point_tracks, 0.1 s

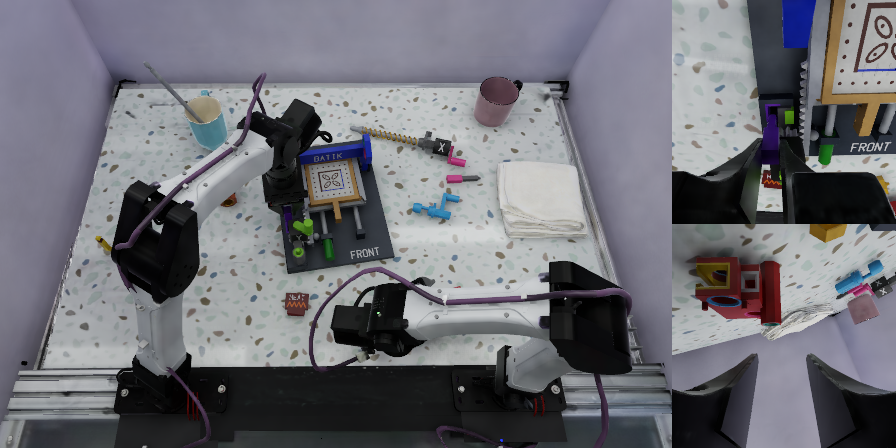R 178 131 895, 32 -9 94, -49 -87 9, 48. L -97 -32 993, -4 26 97, 99 -13 7, 15. Camera 949, 0 -48 -88
0: (424.6, 314.2, 0.781)
1: (444.5, 313.4, 0.892)
2: (425.4, 280.4, 0.897)
10: (283.2, 188.4, 0.877)
11: (295.8, 206.8, 0.994)
12: (278.4, 209.0, 0.991)

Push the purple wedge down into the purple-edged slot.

0: (420.4, 318.8, 0.786)
1: (438.7, 321.8, 0.897)
2: (420.2, 288.8, 0.905)
10: (283.2, 188.3, 0.877)
11: (292.1, 207.3, 0.993)
12: (282.1, 208.6, 0.992)
